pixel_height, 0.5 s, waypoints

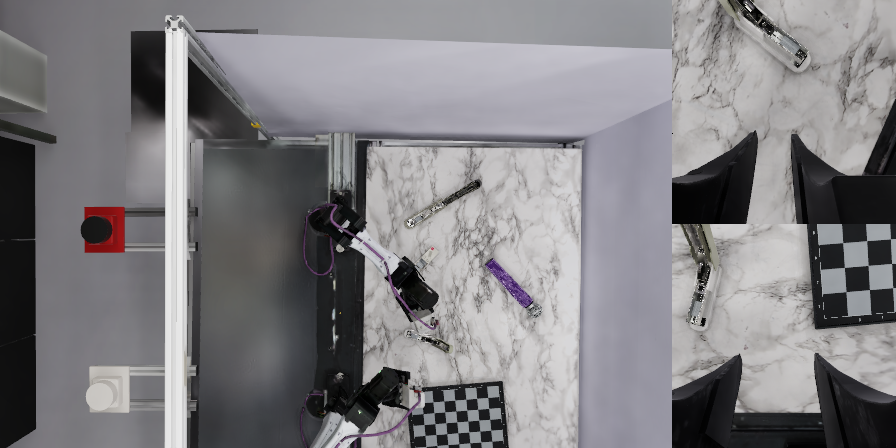R 138 1830 -476, 72 69 -2, 1 -4 -100, 58. L 177 1890 -262, 20 67 -71, -91 -14 -39, 27. Camera 1995, -3 100 0, 100 3 0

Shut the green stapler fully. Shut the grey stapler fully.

R404364145503517498491 L416299121499469497507
